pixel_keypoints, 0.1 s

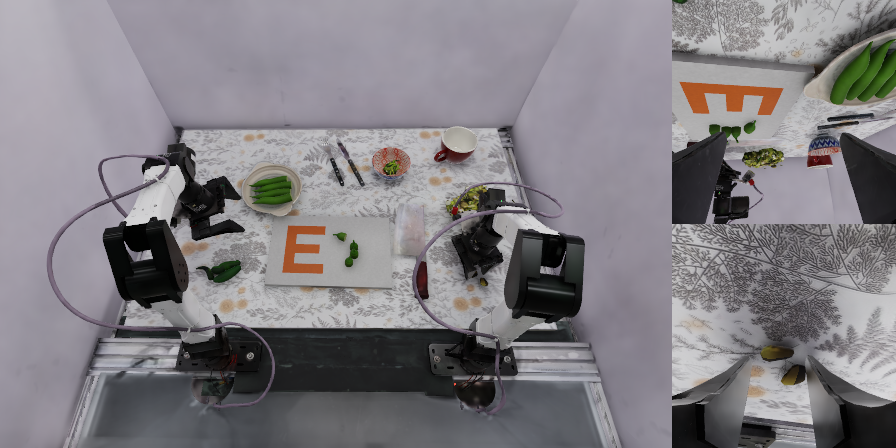R 371 126 993, -1 47 88, 95 -26 15, 43. L -259 -26 965, 28 39 88, -22 -86 46, 92. Camera 934, -2 -53 -85

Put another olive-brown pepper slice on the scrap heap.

R654542507625574506648563507 L375453500399456502403515498
